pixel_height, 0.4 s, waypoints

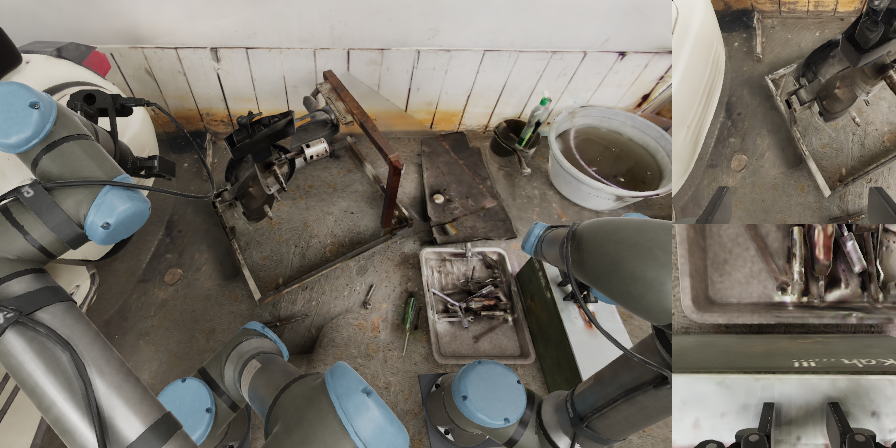R 620 966 426, 0 100 0, -1 0 100, 37. L -364 533 470, -5 86 51, 100 3 4, 88. Camera 1162, -1 83 56, 100 1 0

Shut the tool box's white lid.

R567290203500500500501
